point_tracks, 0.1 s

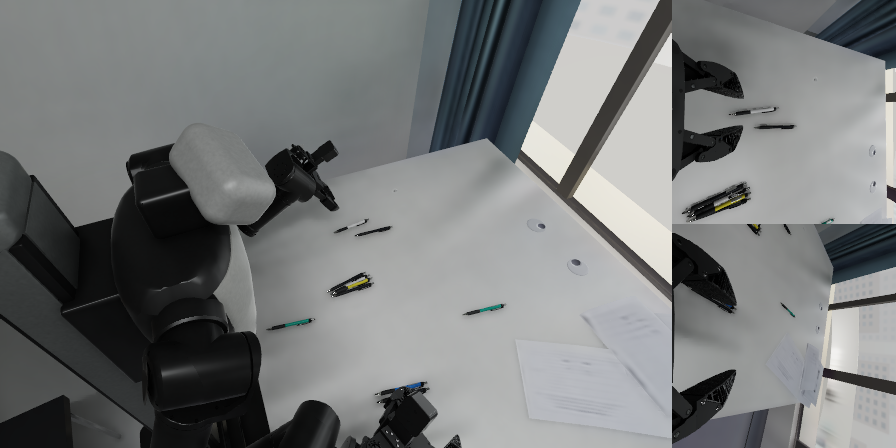R 205 376 784, 67 2 74, 60 57 -55, 92. L -5 -69 1300, 54 43 72, 30 70 -64, 43. Camera 1070, -2 -66 -75
0: (407.2, 436.6, 0.694)
1: (419.0, 390.6, 0.815)
2: (461.5, 438.1, 0.752)
10: (313.4, 184.7, 1.213)
11: (337.4, 209.5, 1.280)
12: (331.7, 196.7, 1.320)

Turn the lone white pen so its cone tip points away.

10: (323.0, 187.4, 1.229)
11: (343.4, 213.5, 1.299)
12: (337.1, 201.3, 1.339)
